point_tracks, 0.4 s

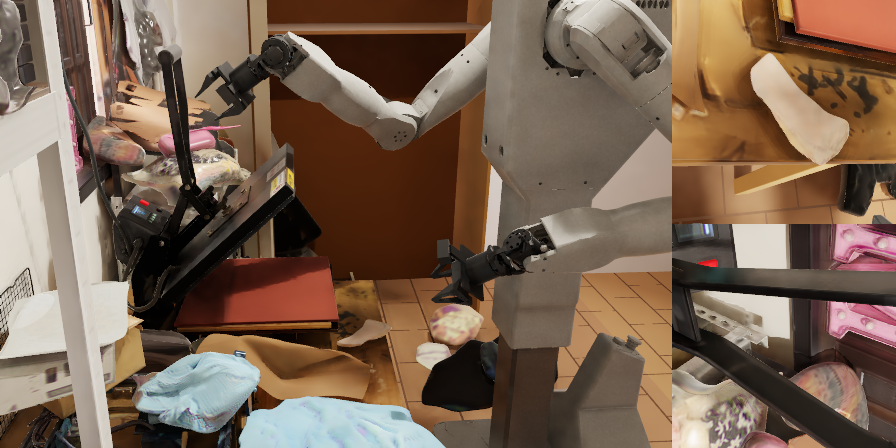R -287 -268 1526, -78 50 38, -61 -74 -28, 63. L 210 131 1397, -71 39 59, 8 -79 61, 55. Base. Camera 819, 0 -94 -34
0: (247.9, 74.8, 1.481)
1: (221.2, 120.1, 1.537)
2: (197.0, 91.2, 1.515)
10: (485.7, 266.8, 1.327)
11: (436.8, 272.1, 1.420)
12: (437.3, 302.7, 1.374)
base: (0.000, 0.000, 0.000)

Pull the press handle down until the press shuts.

0: (251.8, 42.7, 1.495)
1: (215.2, 85.4, 1.531)
2: (194.4, 46.9, 1.501)
10: (485.6, 266.7, 1.327)
11: (436.7, 272.1, 1.420)
12: (437.3, 302.5, 1.374)
